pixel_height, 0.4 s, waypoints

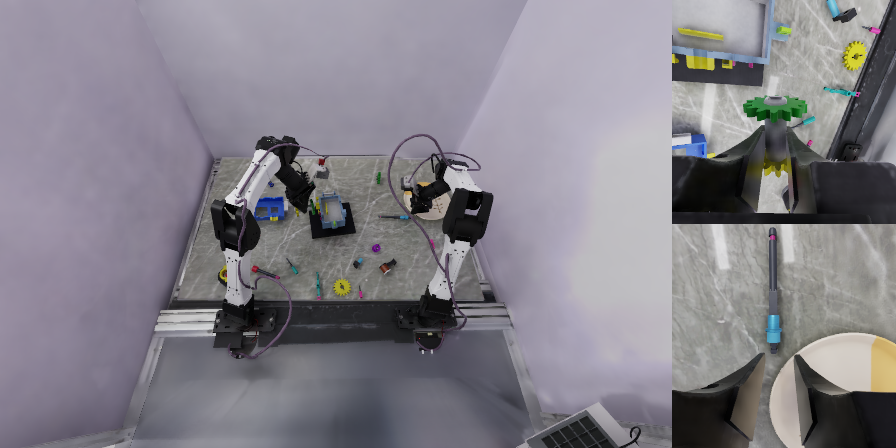R 326 870 618, -59 81 5, 7 -1 100, 30. L -96 743 530, 55 82 -14, 27 -33 -90, 20. Camera 937, 1 85 53, 100 -2 0

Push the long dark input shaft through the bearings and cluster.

R412210066497500501499 L305207195508513501480
